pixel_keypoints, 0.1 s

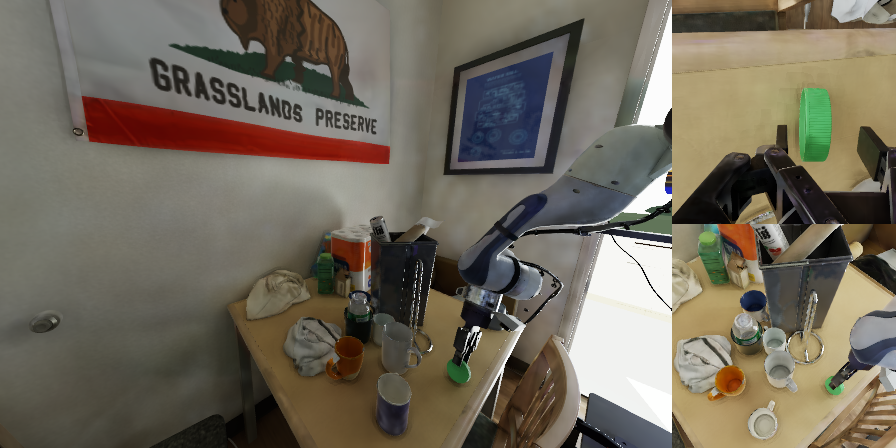R 364 398 616, -35 93 -6, -71 -31 -63, 55. Camera 571, 2 -98 -21

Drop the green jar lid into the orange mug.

R637645504628702501619706512
